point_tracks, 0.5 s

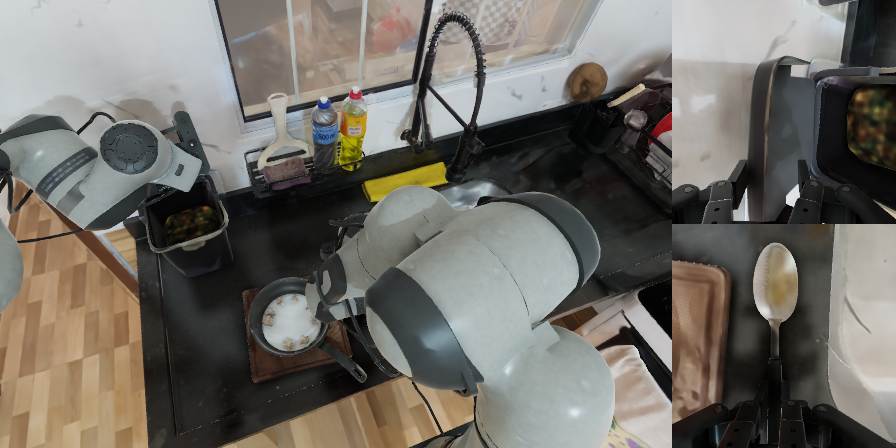R 53 196 1010, 3 54 84, 93 -32 18, 14. L -388 -137 837, -31 -10 94, 31 93 20, 46. Camera 955, 0 -58 -81
0: (356.9, 279.2, 0.909)
1: (350.1, 300.6, 1.007)
2: (362.1, 296.0, 1.013)
10: (150.2, 157.5, 0.724)
11: (164.2, 175.5, 0.844)
12: (151.9, 146.4, 0.831)

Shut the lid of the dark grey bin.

0: (358.0, 273.6, 0.884)
1: (344.6, 298.5, 0.979)
2: (369.5, 288.9, 0.991)
10: (166.0, 203.0, 0.748)
11: (180.2, 220.3, 0.871)
12: (163.1, 179.9, 0.852)
